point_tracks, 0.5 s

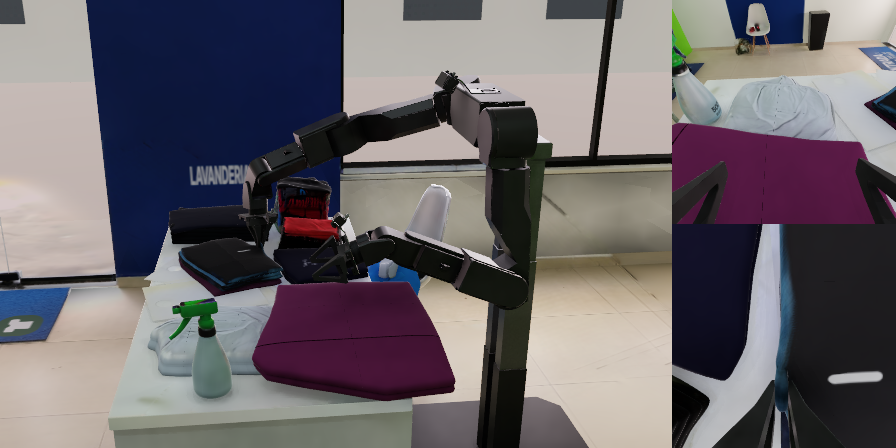R -226 59 2165, 3 99 17, -87 11 -48, 9. L -46 100 1700, -94 35 4, -9 -34 94, 99. Camera 853, 0 -94 -34
0: (258.0, 203.7, 2.145)
1: (264.4, 243.1, 2.172)
2: (255.5, 244.3, 2.158)
10: (364.6, 249.2, 1.695)
11: (314.8, 257.3, 1.756)
12: (318.0, 277.6, 1.644)

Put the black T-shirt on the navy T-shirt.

0: (256.9, 193.7, 2.132)
1: (258.7, 234.3, 2.150)
2: (252.5, 234.5, 2.139)
10: (364.9, 249.8, 1.697)
11: (315.2, 257.9, 1.758)
12: (318.4, 278.2, 1.646)
